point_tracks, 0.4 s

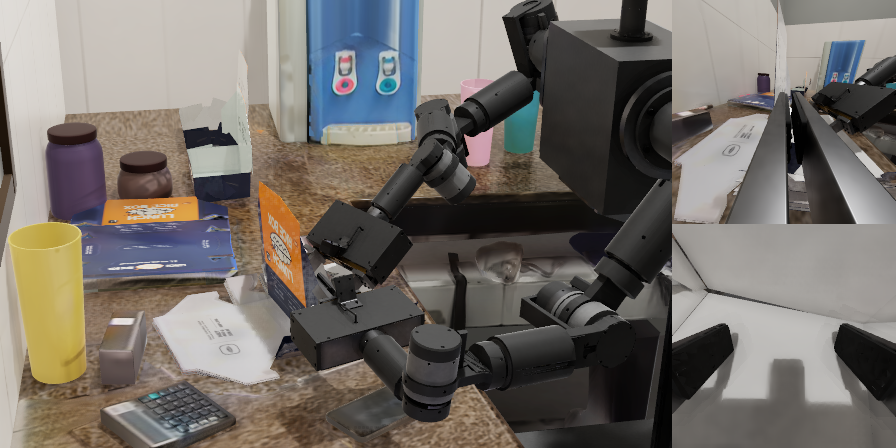R -36 116 1737, -61 76 -22, -64 -31 70, 86. L -23 86 1554, -44 -42 80, 90 -21 38, 2. Camera 796, 0 -93 -38
0: (359.5, 239.6, 1.764)
1: (334.7, 310.4, 1.700)
2: (292.2, 286.2, 1.774)
10: (358.2, 327.6, 1.458)
11: (326.5, 283.6, 1.558)
12: (312.4, 287.2, 1.549)

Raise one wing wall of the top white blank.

0: (359.6, 240.0, 1.763)
1: (335.0, 311.0, 1.700)
2: (293.3, 287.7, 1.776)
10: (362.7, 327.6, 1.461)
11: (330.2, 283.7, 1.561)
12: (317.3, 287.0, 1.553)
